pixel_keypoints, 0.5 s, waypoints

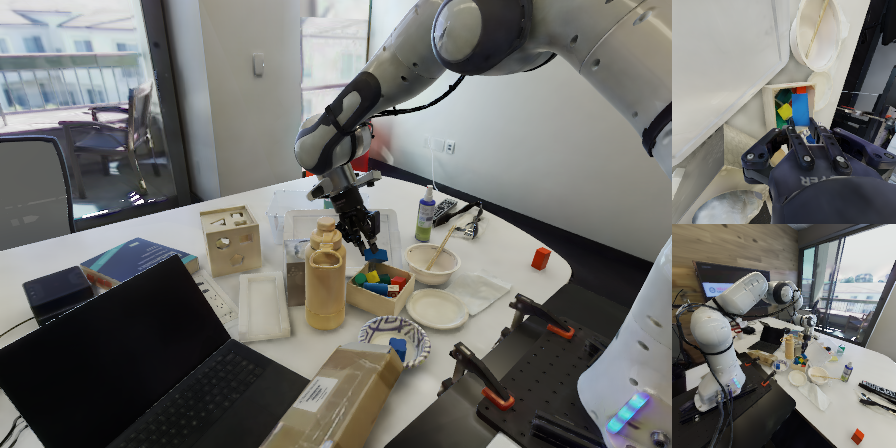R 82 64 950, 41 90 15, 72 -21 -66, 30. Camera 632, 3 -88 -47

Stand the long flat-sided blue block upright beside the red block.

R555445475559517469564517487
